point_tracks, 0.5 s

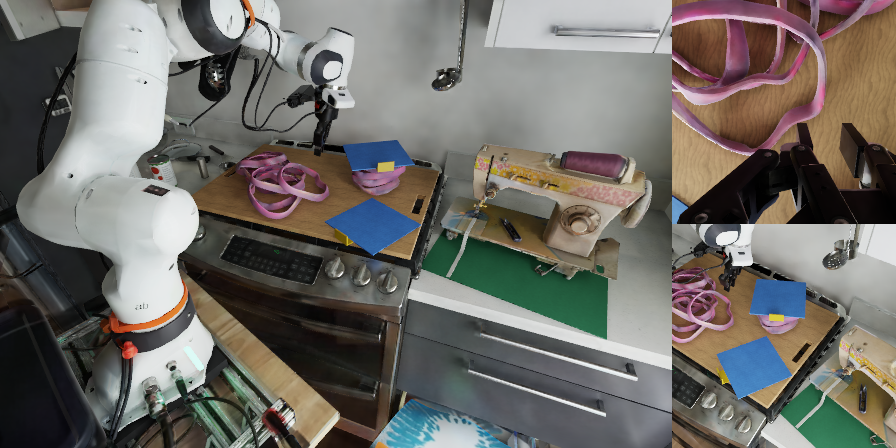R -55 -239 1114, -20 77 60, 22 -56 80, 29. Camera 646, -2 -81 -59
0: (325.8, 114.1, 1.042)
1: (316.9, 152.9, 1.095)
2: (320.8, 147.0, 1.134)

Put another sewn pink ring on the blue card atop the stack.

0: (321.2, 117.8, 1.056)
1: (311.6, 155.4, 1.110)
2: (316.2, 149.5, 1.148)
